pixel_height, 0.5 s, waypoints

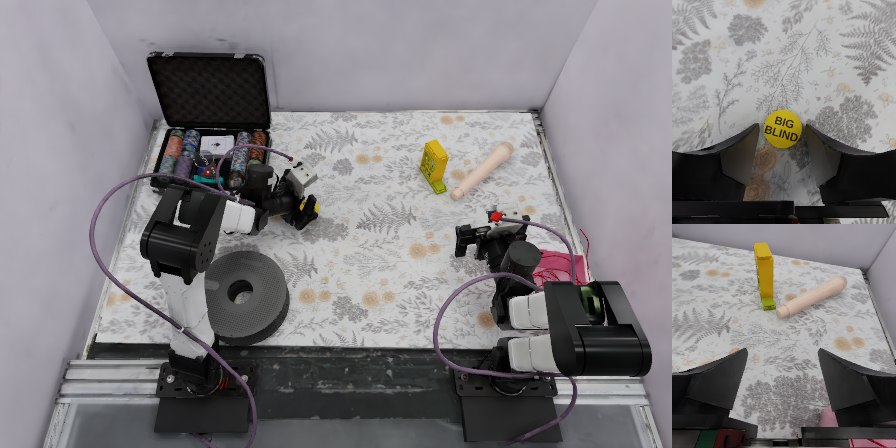R 312 848 501, -11 15 98, 99 -9 13, 91. L -87 924 607, 69 50 52, 60 1 -80, 61. Camera 943, -1 86 51, 100 2 0

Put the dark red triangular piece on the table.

R480225095 L287180105487475510510
